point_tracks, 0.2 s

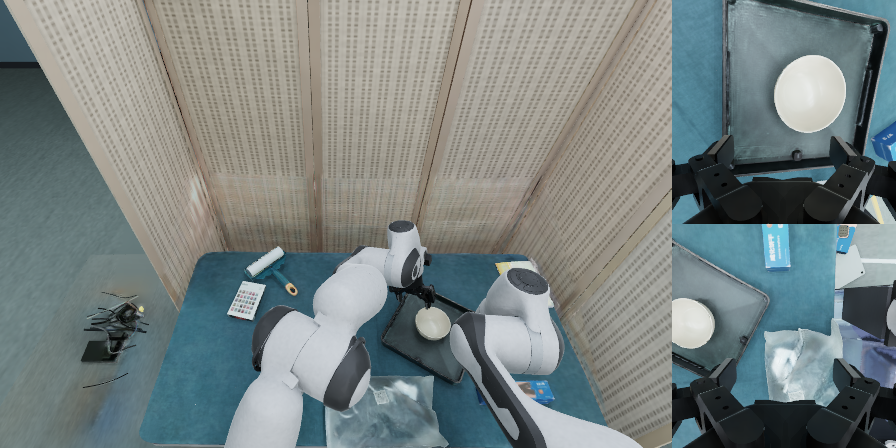R 333 326 867, -3 69 72, -5 72 -69, 85. L 252 255 1140, 24 76 60, 85 14 -51, 85. Camera 1161, 1 -69 -72
0: (487.5, 333.6, 0.781)
1: (466.5, 336.1, 0.904)
2: (475.5, 377.8, 0.831)
10: (409.7, 277.8, 1.067)
11: (429.6, 306.8, 1.113)
12: (398.6, 298.5, 1.166)

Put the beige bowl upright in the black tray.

0: (487.5, 333.6, 0.781)
1: (466.5, 336.1, 0.904)
2: (475.5, 377.9, 0.831)
10: (408.5, 279.0, 1.063)
11: (428.1, 308.2, 1.110)
12: (397.0, 299.6, 1.162)
